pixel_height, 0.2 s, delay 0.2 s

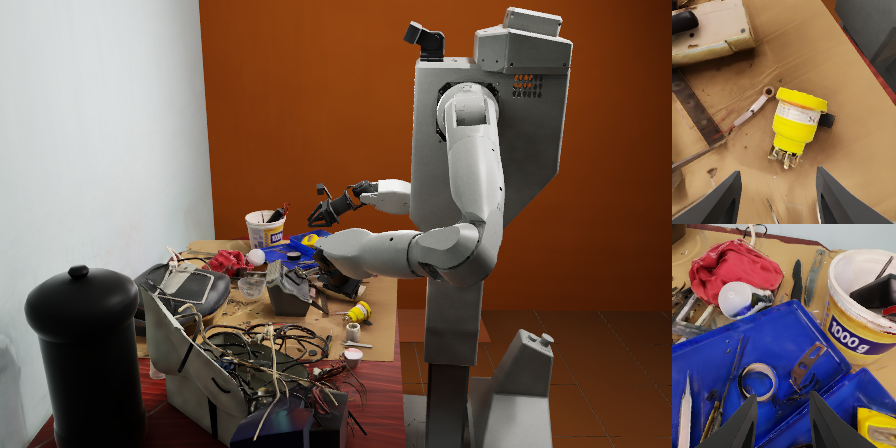R -84 751 2075, -87 50 -1, -6 -9 99, 32. L 31 788 1604, 23 80 56, 83 15 -54, 45. Camera 901, 0 34 94, 100 0 0

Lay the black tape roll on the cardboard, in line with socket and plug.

R302229122510472477500 L337286148508489491501
